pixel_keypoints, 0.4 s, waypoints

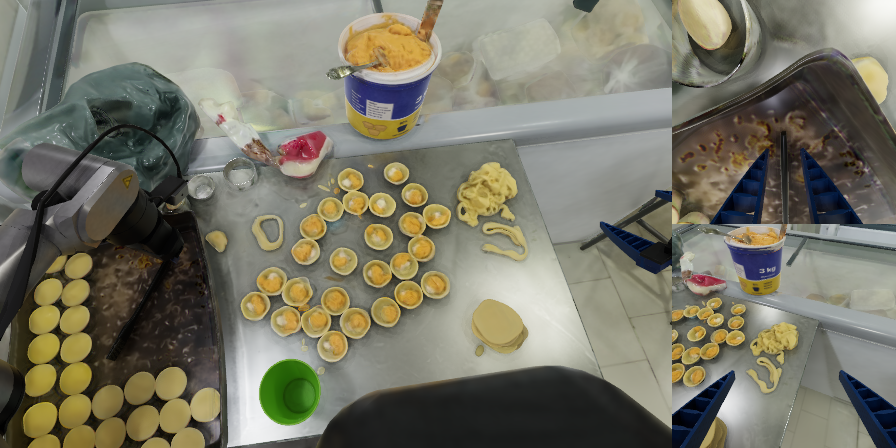R 422 -16 578, -38 -39 84, 88 -43 19, 101. L -319 63 776, 0 40 91, 94 31 -14, 31. Camera 755, 0 -41 -91

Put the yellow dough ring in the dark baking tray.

L316488413360541422337515433
